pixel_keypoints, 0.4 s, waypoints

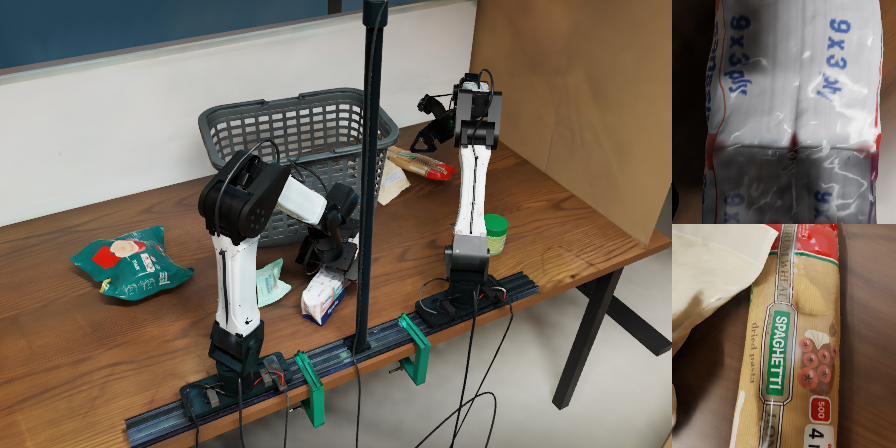R 250 -235 1678, -56 33 76, 60 -48 64, 110. L 2 103 1331, 16 50 85, 90 28 -33, 109. Camera 949, 0 -79 -61

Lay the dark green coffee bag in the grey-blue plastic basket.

R618347500 L488501464526555466470530468
